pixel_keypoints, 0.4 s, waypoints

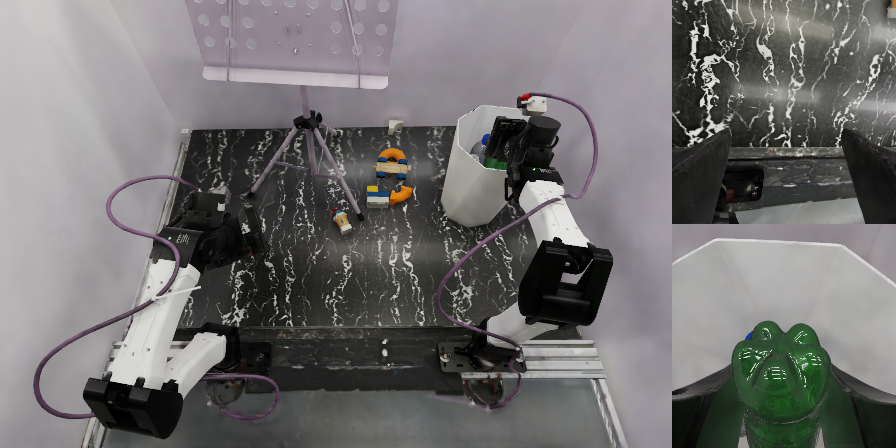R 413 -211 930, 8 -65 76, 100 8 -3, 50. L -205 63 853, 16 -2 99, 94 -31 -16, 92. Camera 950, -2 -51 -86

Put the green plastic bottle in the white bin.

R677411499644373501682376499 L388549500435530499389553501
